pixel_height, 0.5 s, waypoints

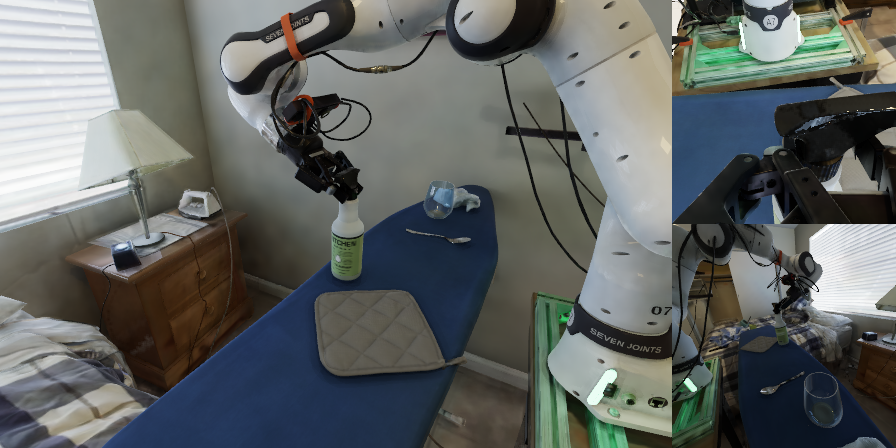R 24 228 642, 67 56 -48, -60 3 -80, 48. Camera 429, -1 42 91, 100 1 0

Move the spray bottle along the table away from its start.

R350182223501499500460
